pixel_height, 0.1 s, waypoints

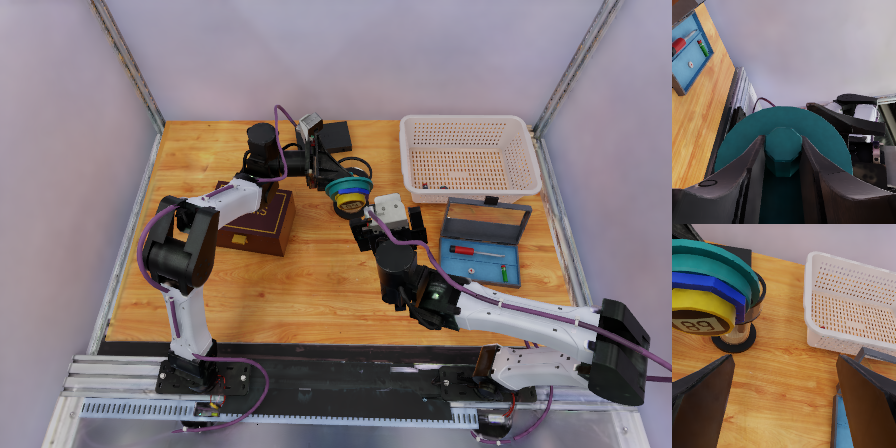R 92 707 434, -5 9 99, 97 -22 7, 76. L 15 726 538, 100 1 1, 1 -98 -21, 24. Camera 976, -1 86 50, 100 2 0

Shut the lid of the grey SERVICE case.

R404213261496500497460 L349175243512500503476
